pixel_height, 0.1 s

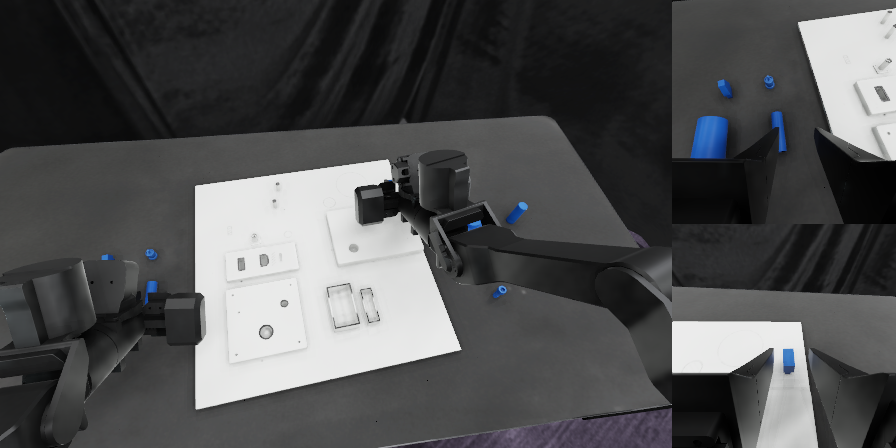R 127 483 389, -18 49 85, 98 0 21, 32. L -247 482 171, -7 73 68, 100 5 5, 32. Camera 537, 3 85 53, 100 -4 0

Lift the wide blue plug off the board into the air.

R396184053500499499499 L149298055500500500499
